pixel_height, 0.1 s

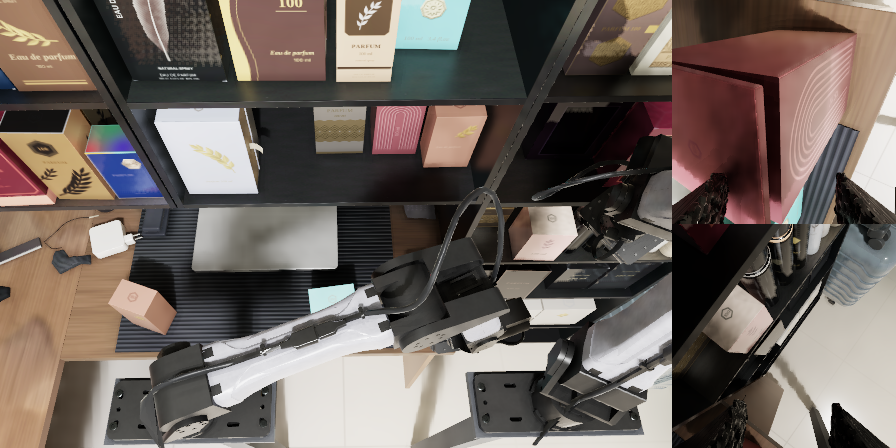R 445 710 359, 37 88 30, 56 5 -83, 43. L 197 963 298, -11 89 45, 13 46 -88, 55. Camera 1132, 0 89 47, 100 0 0

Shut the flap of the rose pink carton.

R613232423500500500499 L438316165501500497501
